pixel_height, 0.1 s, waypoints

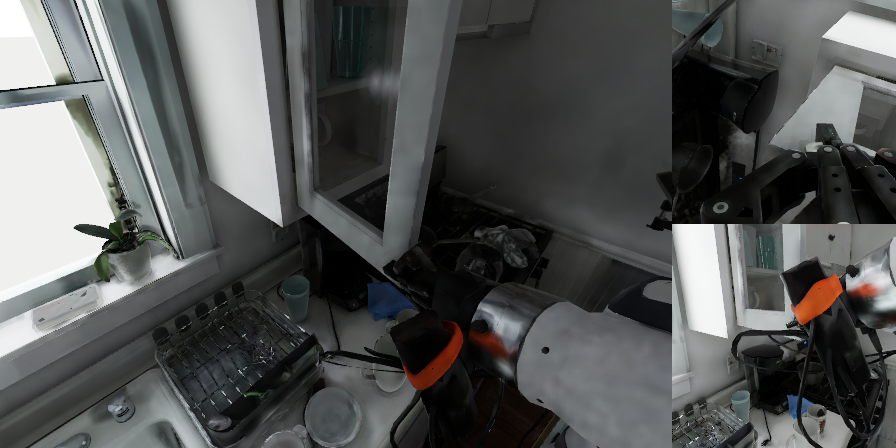R 81 307 339, -46 35 82, -39 -91 17, 0. Camera 855, 0 56 83, 100 0 0

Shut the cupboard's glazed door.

R419254542500500498500
